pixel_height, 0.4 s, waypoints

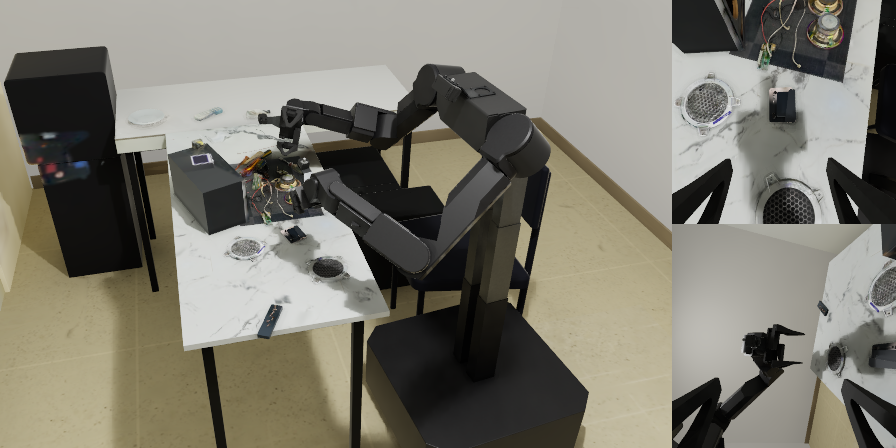R -150 961 1862, -9 8 -99, -16 98 9, 99. L -81 1044 1618, -30 78 54, 87 0 49, 74. Camera 1213, 0 56 83, 100 0 0

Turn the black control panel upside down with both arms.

done
